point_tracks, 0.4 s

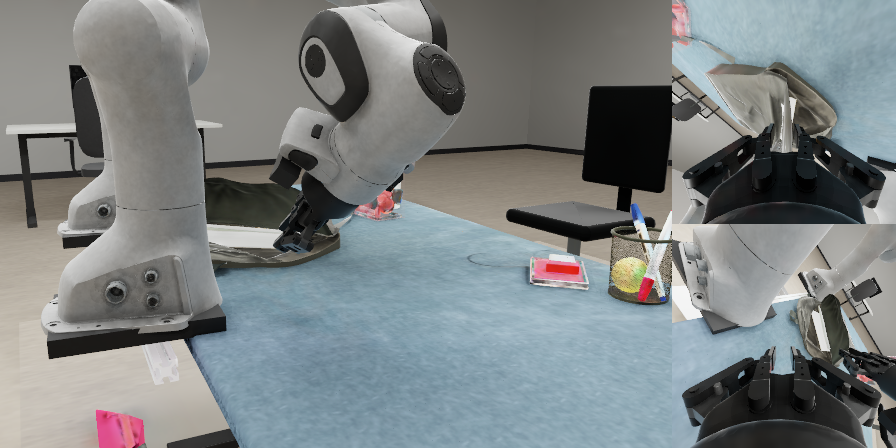R -64 12 807, -49 46 74, 21 -76 61, 24. L -41 -50 1061, -58 57 59, -9 67 -74, 31. Camera 298, 0 -98 -22
0: (332.5, 187.9, 0.719)
1: (284.2, 245.8, 0.794)
2: (292.8, 220.6, 0.821)
10: (353.0, 152.1, 0.990)
11: (310.8, 205.0, 1.042)
12: (314.3, 186.5, 1.079)

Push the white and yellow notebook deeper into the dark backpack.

0: (332.5, 187.9, 0.719)
1: (284.2, 245.8, 0.794)
2: (292.8, 220.5, 0.821)
10: (353.6, 147.3, 0.999)
11: (310.9, 197.5, 1.054)
12: (316.5, 184.4, 1.086)
